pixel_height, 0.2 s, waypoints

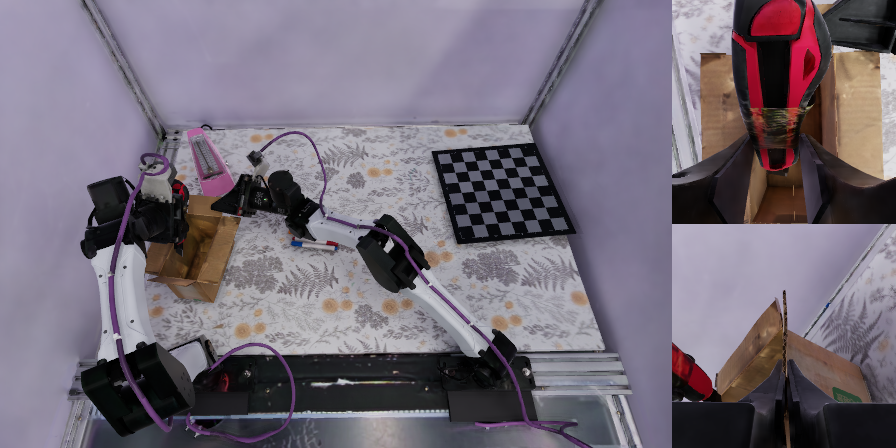R -302 825 545, -97 1 24, 13 86 50, 3. L -358 757 450, 13 69 72, 98 0 -18, 33. Camera 958, -1 86 51, 100 1 0

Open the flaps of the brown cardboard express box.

R217205133500500500497 L186234164503500501490
